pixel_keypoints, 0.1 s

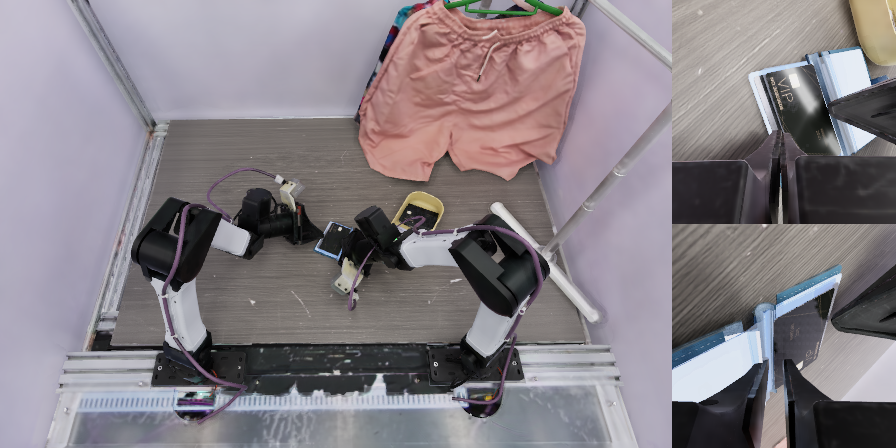R 26 53 1042, -59 17 79, -71 -58 -40, 13. L -45 22 1056, 84 -14 52, 54 23 -81, 0. Camera 949, -2 -50 -87

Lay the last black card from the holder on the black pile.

R540522507514537508503525505 L441526502484518505480515505
